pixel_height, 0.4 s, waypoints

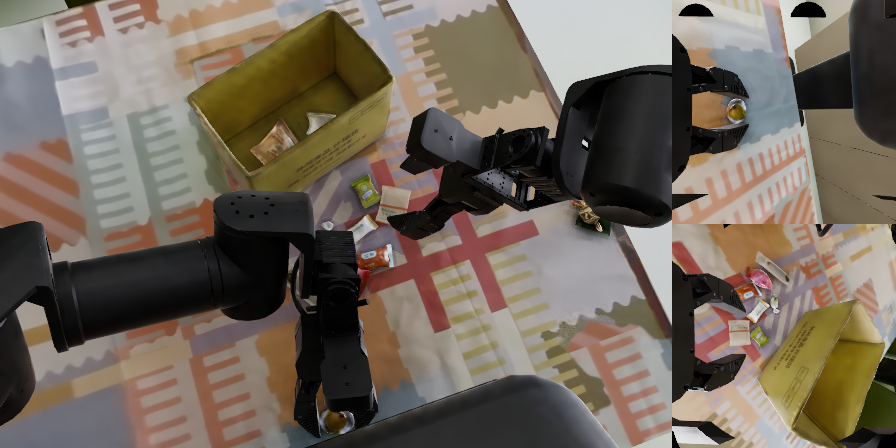R 93 740 259, -48 87 13, 26 0 97, 75. L 1 768 -44, 5 78 -62, -100 0 -9, 46. Camera 793, 0 96 28, 100 0 0

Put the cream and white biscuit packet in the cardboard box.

R401198047499500500501 L337423053502499500497
